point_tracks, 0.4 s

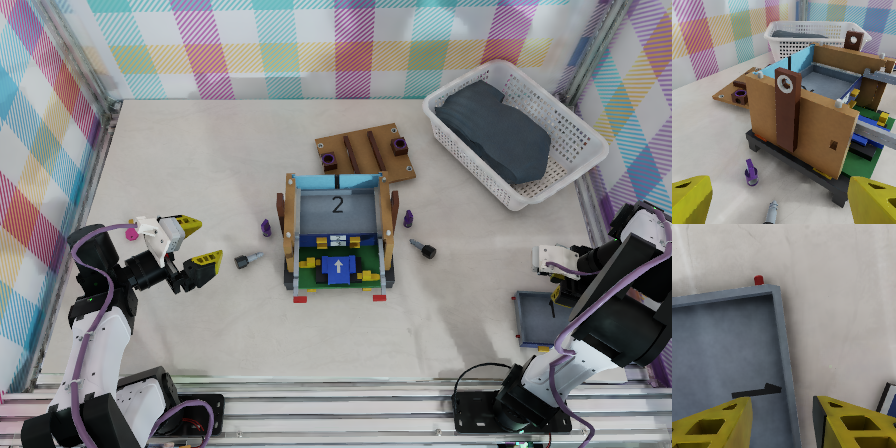R 424 123 973, -28 44 85, 18 -85 50, 30. L -226 29 883, 78 -42 46, 61 68 -41, 69. Camera 967, -1 -50 -87
0: (602.6, 264.7, 0.870)
1: (557.6, 300.0, 0.960)
2: (556.6, 276.3, 0.985)
10: (140.1, 272.5, 0.828)
11: (219.4, 258.7, 0.865)
12: (193.9, 223.2, 0.901)

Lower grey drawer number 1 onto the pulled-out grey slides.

0: (590.9, 269.5, 0.895)
1: (548.3, 303.2, 0.986)
2: (547.8, 279.9, 1.010)
10: (140.2, 272.5, 0.828)
11: (219.5, 258.9, 0.865)
12: (193.8, 223.1, 0.901)
